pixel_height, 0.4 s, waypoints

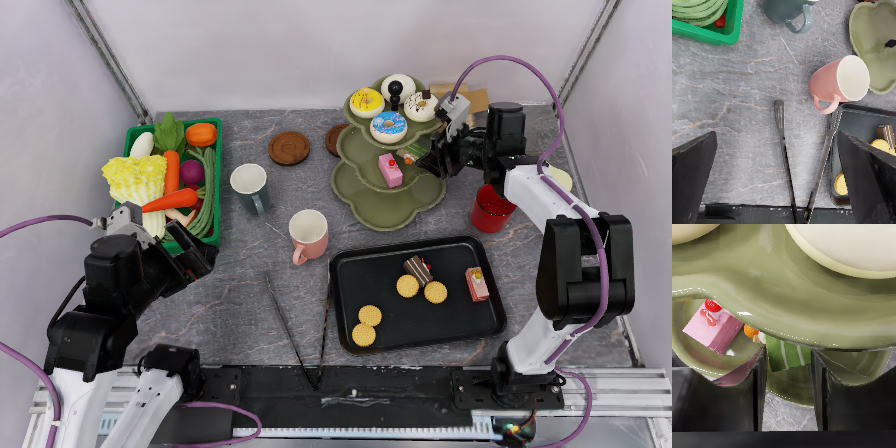R 153 760 604, -71 39 59, 64 2 77, 31. L -288 709 347, 9 55 83, 87 -45 20, 92. Camera 940, -4 86 50, 100 5 0

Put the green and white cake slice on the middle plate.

R426157172500503500479 L190259231500500500500
